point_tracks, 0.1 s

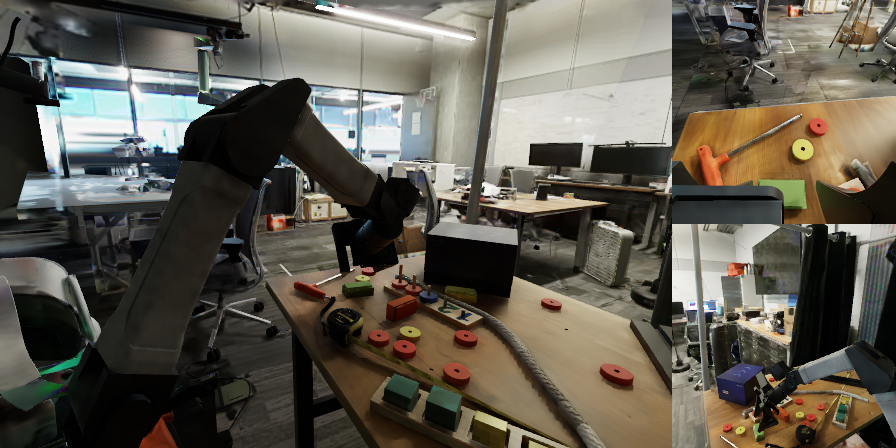R 52 105 728, -22 33 92, 96 -10 27, 73. Camera 316, 1 -98 -22
0: (378.6, 258.8, 0.618)
1: (339.7, 274.7, 0.716)
2: (379.4, 269.0, 0.741)

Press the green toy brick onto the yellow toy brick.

0: (379.1, 259.5, 0.618)
1: (340.0, 275.4, 0.716)
2: (379.9, 269.4, 0.741)
